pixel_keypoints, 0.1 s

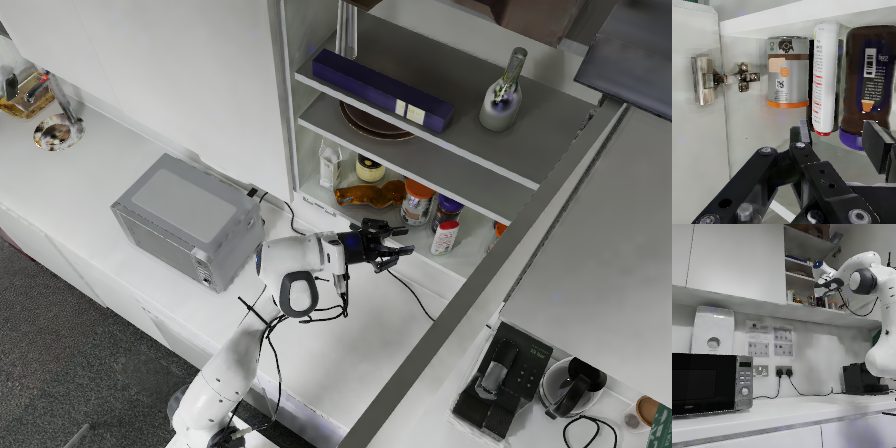R 162 38 1269, 97 -12 22, -22 -83 51, 44. Camera 1862, 1 -53 -85

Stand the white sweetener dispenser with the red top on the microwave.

R539529506593538506583500509
